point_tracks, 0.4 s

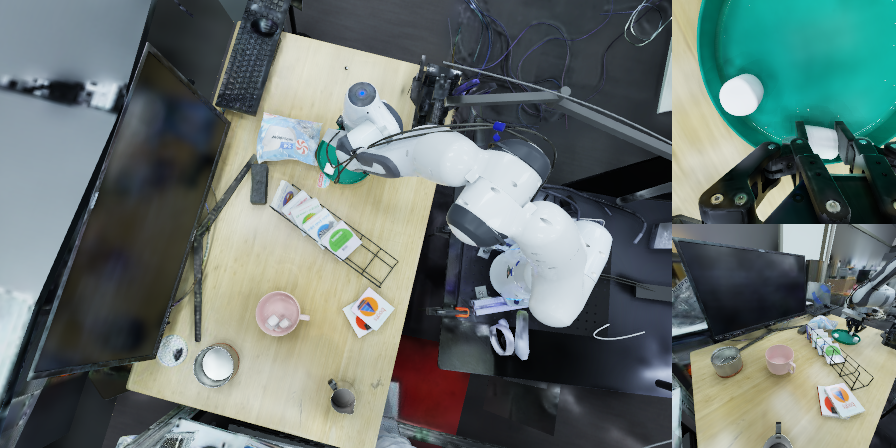R 63 -268 1432, 0 13 99, -85 -53 7, 31. Camera 1406, 0 -13 -99
0: (357.8, 125.7, 1.313)
1: (362.7, 143.1, 1.430)
2: (349.1, 134.8, 1.434)

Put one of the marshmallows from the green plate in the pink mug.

0: (357.8, 124.8, 1.303)
1: (361.9, 141.9, 1.421)
2: (349.9, 134.6, 1.424)
